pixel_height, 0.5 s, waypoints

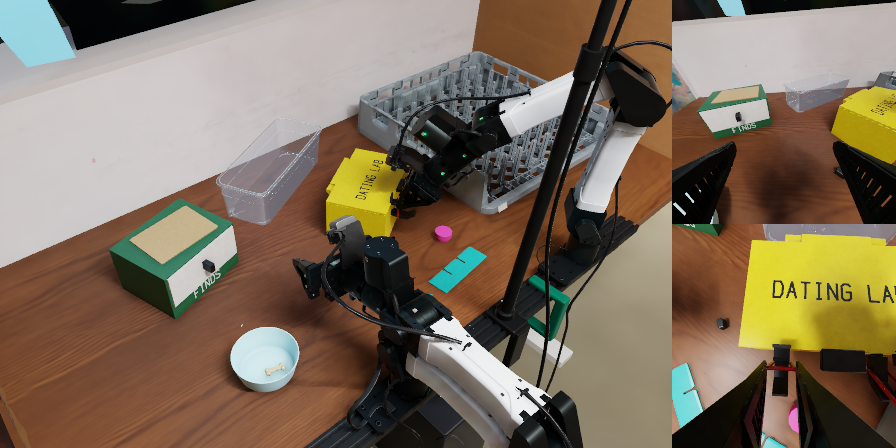R 142 768 958, -56 81 16, 28 1 96, 27. L -29 722 750, -62 16 77, 78 6 62, 96. Camera 881, 0 66 75, 100 0 0

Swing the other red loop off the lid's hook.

R412198120503501509498 L321253159
